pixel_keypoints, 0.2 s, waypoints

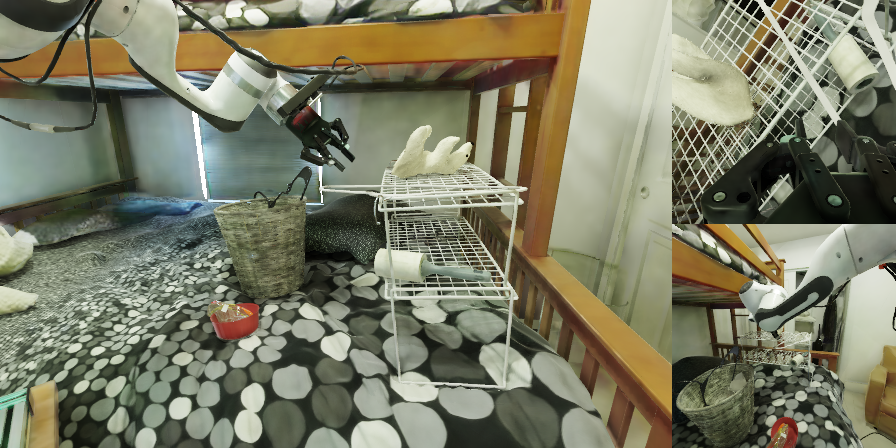R 23 -149 830, 73 68 0, -65 70 -29, 34. Camera 510, -1 -95 -30

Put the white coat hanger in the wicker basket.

R468361512512402511496421493
